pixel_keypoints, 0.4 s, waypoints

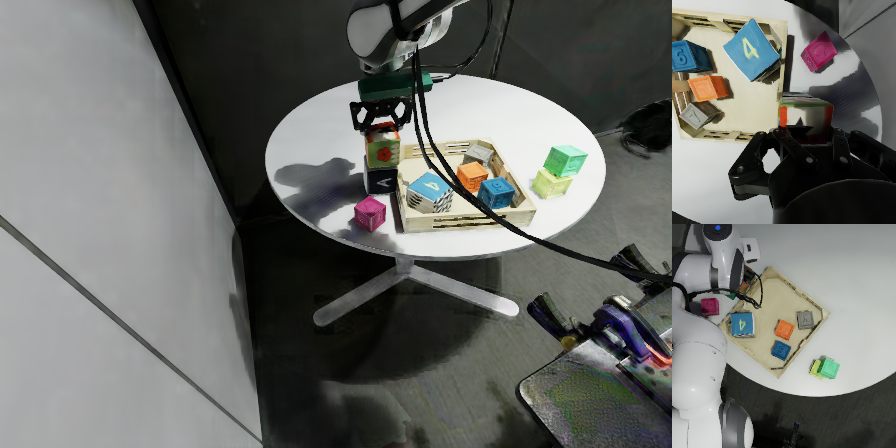R 110 -204 784, 10 71 70, -99 13 1, 66. Camera 568, -9 -70 -71

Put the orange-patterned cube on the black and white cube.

R544303505553374505535377504
